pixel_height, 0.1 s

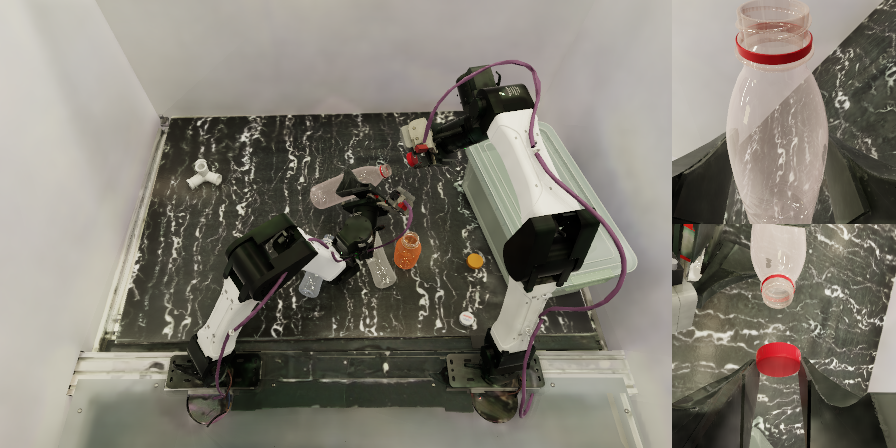R 157 690 564, -73 67 11, -25 -41 88, 30. L 38 794 584, 14 -14 98, 64 77 2, 60. Camera 944, -2 86 50, 100 2 0

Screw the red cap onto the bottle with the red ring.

R409161245495501501470 L358180150500500500494
